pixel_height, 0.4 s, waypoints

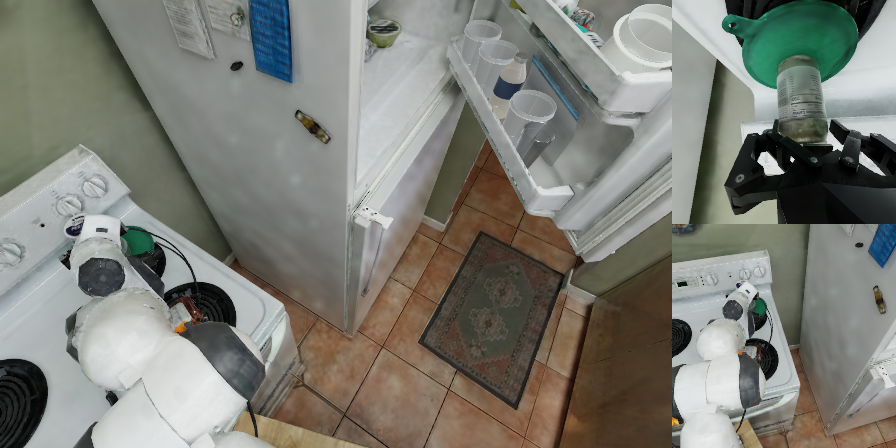R -619 744 445, -61 55 57, -69 -1 -72, 87. Camera 878, 0 84 55, 100 0 0

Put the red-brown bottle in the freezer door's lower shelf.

R096248161498484464501
